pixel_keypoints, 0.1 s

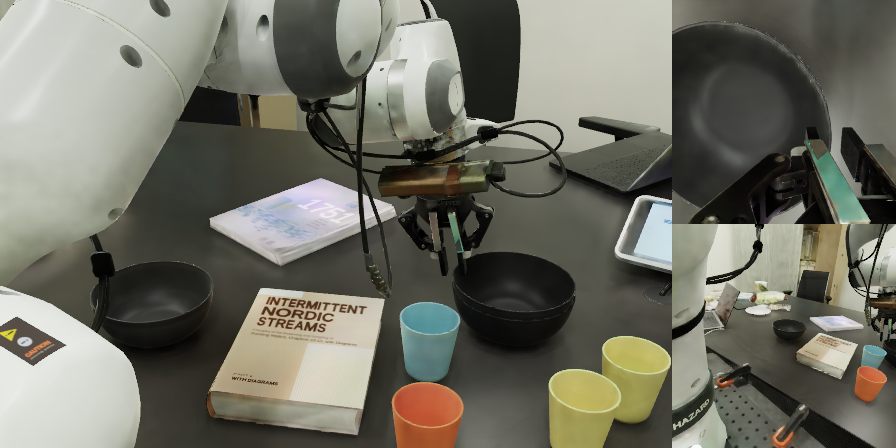R 167 59 1098, 18 91 37, -94 5 34, 23. Camera 621, 0 -90 -43

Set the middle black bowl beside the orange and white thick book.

R605452504633567503601568505
